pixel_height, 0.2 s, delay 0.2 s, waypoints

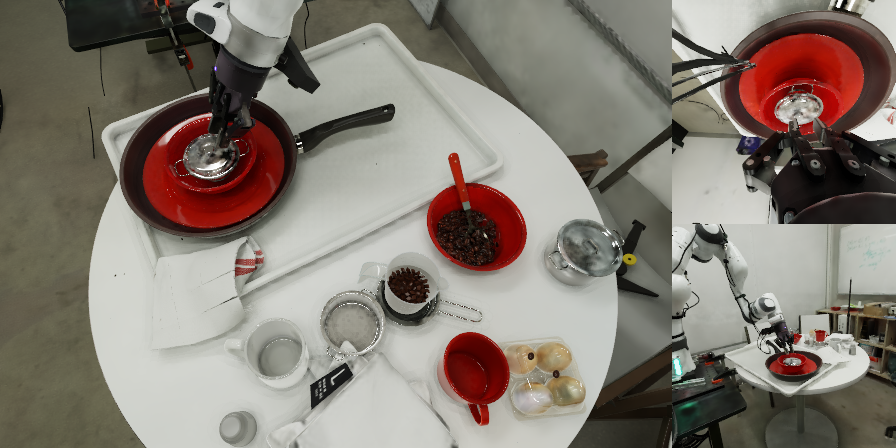R -195 579 467, -44 87 -22, 45 0 -89, 31. Camera 688, 1 89 46, 100 -1 0

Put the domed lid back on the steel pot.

R215132113498502504501
